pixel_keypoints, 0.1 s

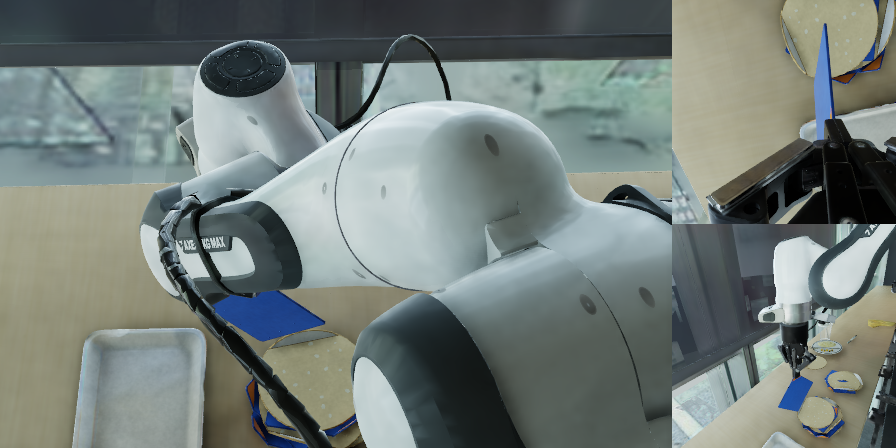R -84 57 1152, -2 53 85, -19 83 -53, 2. Camera 1211, 0 -53 -85

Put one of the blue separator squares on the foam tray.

R368477513381556511377577513
